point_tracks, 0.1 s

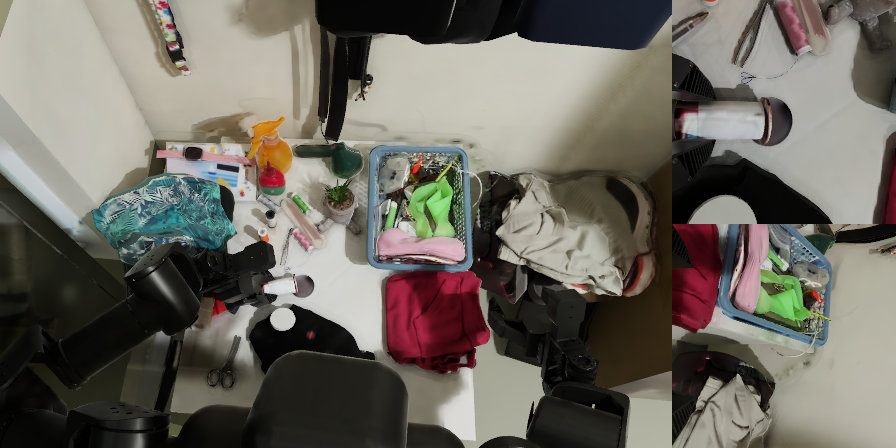R 335 129 1096, -18 -50 85, 98 -15 13, 94. L -144 138 1239, 47 25 84, 20 90 -38, 32. Camera 1218, 2 -39 -92
0: (545.4, 335.0, 0.994)
1: (485.3, 297.8, 1.088)
2: (542.7, 287.7, 1.103)
10: (233.2, 279.2, 1.137)
11: (270.3, 300.3, 1.229)
12: (266.5, 277.4, 1.248)

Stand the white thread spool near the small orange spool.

10: (233.2, 278.2, 1.130)
11: (269.9, 296.5, 1.224)
12: (267.1, 279.6, 1.239)
